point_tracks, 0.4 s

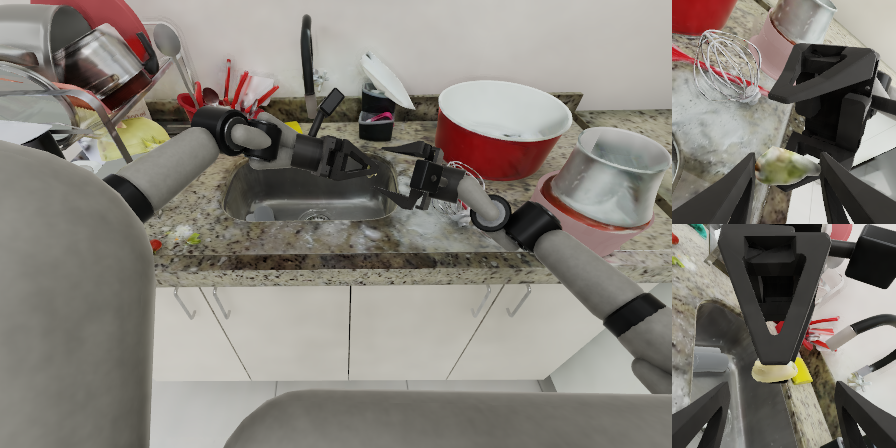R 84 -97 589, -89 -28 36, 24 -96 -15, 66. L 57 -99 583, 95 18 24, 21 19 -96, 40. Base. Camera 532, -2 -70 -72
0: (452.1, 185.2, 0.546)
1: (377.2, 193.0, 0.596)
2: (389.7, 145.2, 0.582)
10: (301.4, 151.6, 0.554)
11: (373.6, 168.3, 0.555)
12: (363.4, 167.2, 0.612)
base: (0.000, 0.000, 0.000)

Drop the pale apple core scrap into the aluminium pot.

0: (451.7, 183.6, 0.544)
1: (377.2, 189.8, 0.593)
2: (388.2, 146.3, 0.581)
10: (306.6, 154.1, 0.554)
11: (378.4, 170.2, 0.555)
12: (369.0, 169.3, 0.607)
